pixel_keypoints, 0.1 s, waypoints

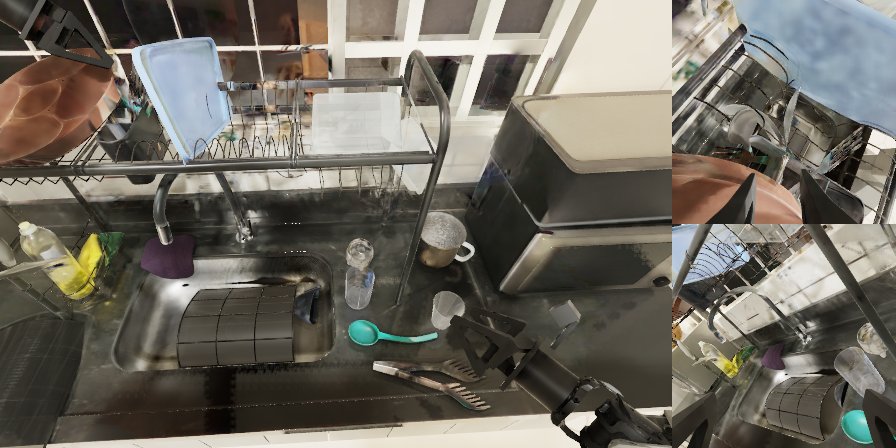R 205 146 509, -64 -53 55, 61 8 79, 89. L -381 -267 544, 65 36 67, 54 40 -74, 27. Base. Head 0 49. Camera 786, 0 -66 -75

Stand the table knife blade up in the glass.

R709732501621650495642633504 L182176515276263514275261507 B500500499 E500496
